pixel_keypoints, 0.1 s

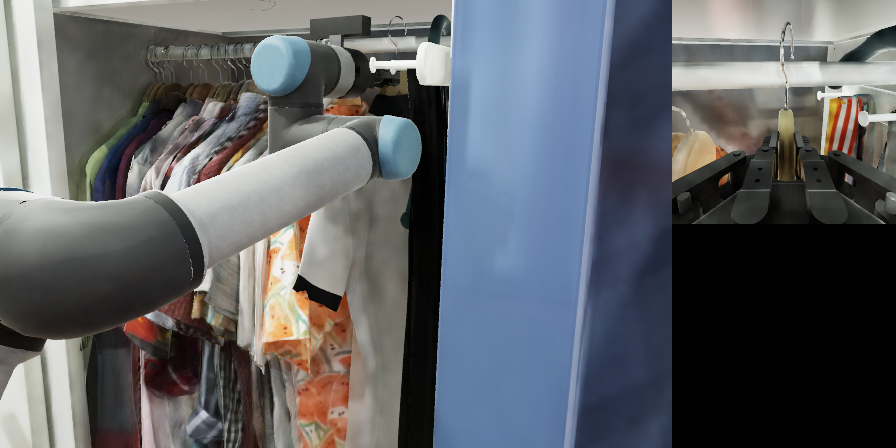R 84 -242 1025, 56 -13 82, 83 11 -54, 12. Camera 838, 0 -98 -21

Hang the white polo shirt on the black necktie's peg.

R510272495545280492555279499
